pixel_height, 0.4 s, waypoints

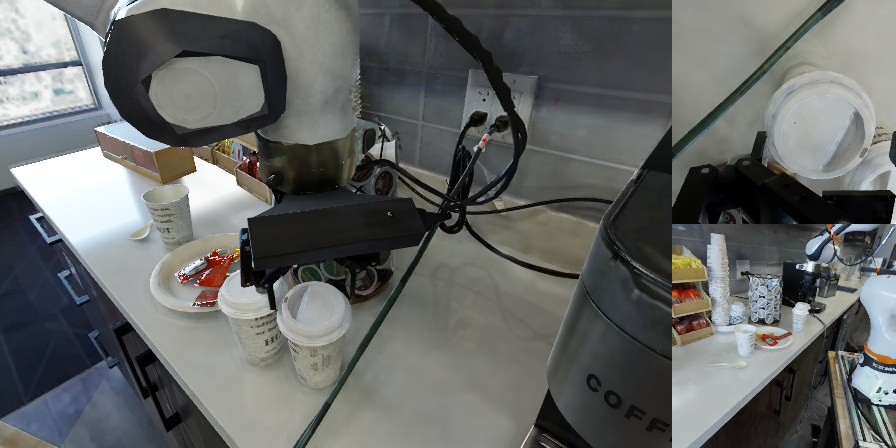R -37 314 353, -4 99 11, -97 -1 -23, 89. Camera 456, -1 52 86, 100 3 0

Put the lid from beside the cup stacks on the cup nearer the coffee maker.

R314308123501500499500
